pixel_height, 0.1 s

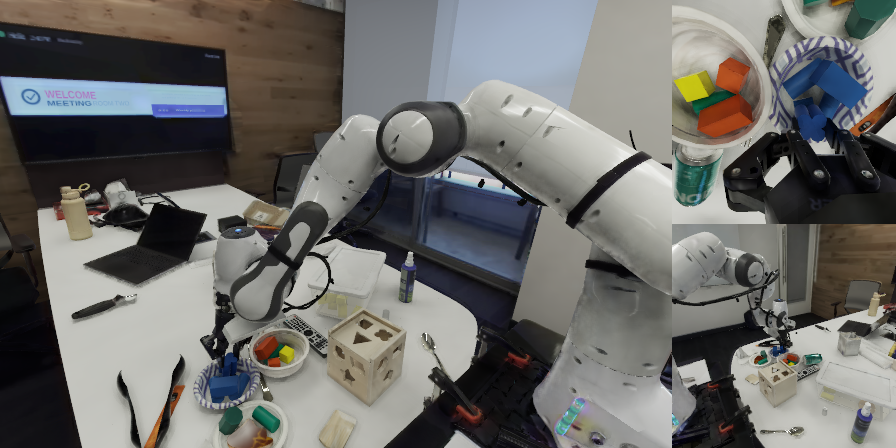R -245 595 634, -14 99 3, -70 -8 -71, 36. Camera 669, 1 35 94, 100 -3 0

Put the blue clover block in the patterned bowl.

R228359070501503501464
